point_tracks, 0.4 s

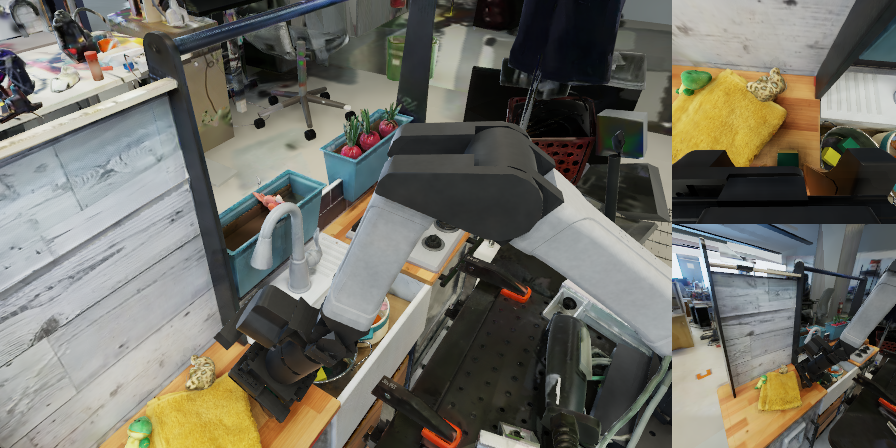R -83 269 713, -49 49 72, 48 -54 69, 56. Camera 777, 0 -79 -61
0: (317.6, 379.4, 0.626)
1: (267.4, 419.1, 0.687)
2: (295.3, 379.2, 0.739)

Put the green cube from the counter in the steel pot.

0: (312.3, 374.9, 0.629)
1: (260.9, 414.4, 0.688)
2: (289.3, 374.2, 0.742)
